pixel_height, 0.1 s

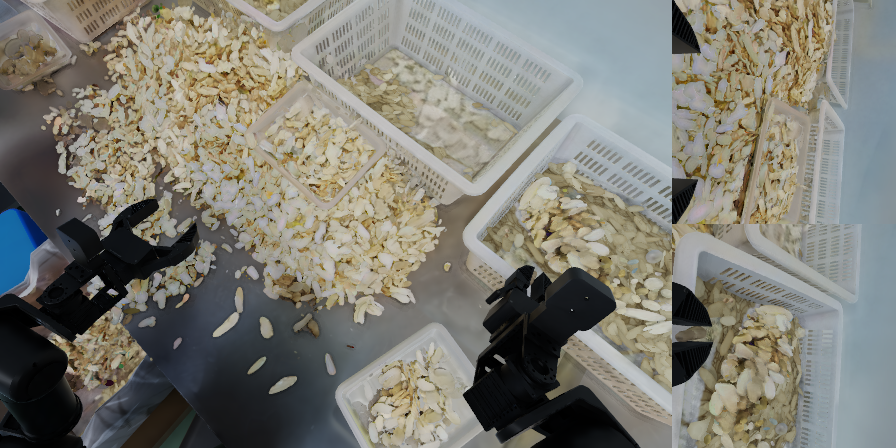R 304 554 140, 50 56 66, 79 1 -61, 13. L -294 629 292, 49 29 82, 86 -2 -51, 94. Camera 815, 0 92 39, 100 0 0

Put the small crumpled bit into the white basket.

R533279260500500500496
